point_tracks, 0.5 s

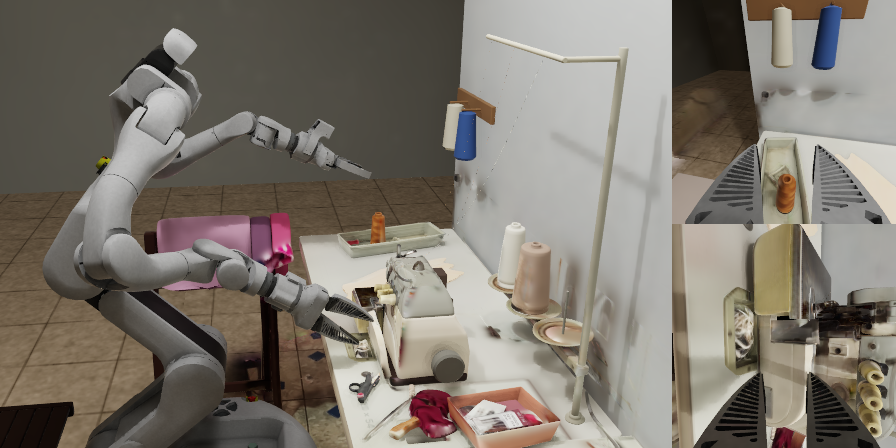R 57 244 1717, 85 44 30, 51 -83 -23, 57. L 80 -166 2296, 86 31 41, 31 32 -90, 73. Camera 904, 0 -94 -34
0: (316.4, 308.1, 1.681)
1: (352.1, 341.8, 1.726)
2: (369.0, 315.5, 1.708)
10: (328.6, 157.3, 2.247)
11: (366.9, 174.7, 2.254)
12: (356.8, 167.0, 2.337)

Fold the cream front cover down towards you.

0: (321.1, 309.7, 1.680)
1: (358.2, 342.1, 1.722)
2: (373.5, 317.5, 1.705)
10: (328.5, 157.3, 2.247)
11: (367.0, 174.8, 2.253)
12: (356.7, 167.0, 2.338)
